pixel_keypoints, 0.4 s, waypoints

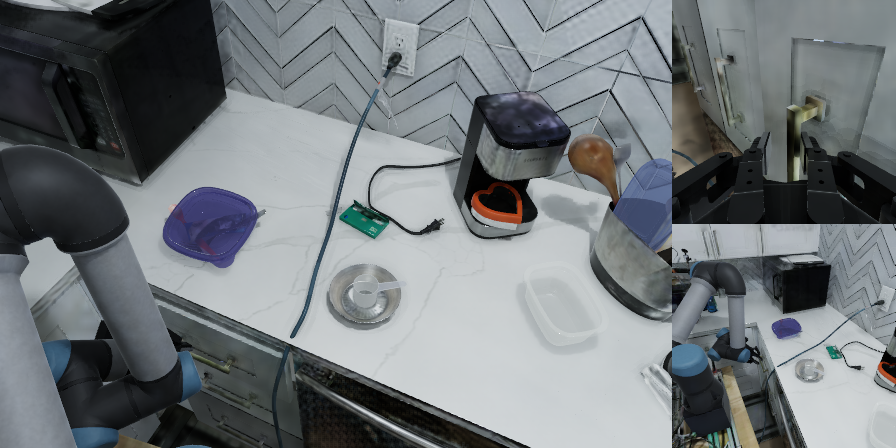R -320 272 1092, 50 16 85, 32 -95 -1, 26. Camera 838, 0 -68 -74

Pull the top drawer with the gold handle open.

R290715483335725484341697485
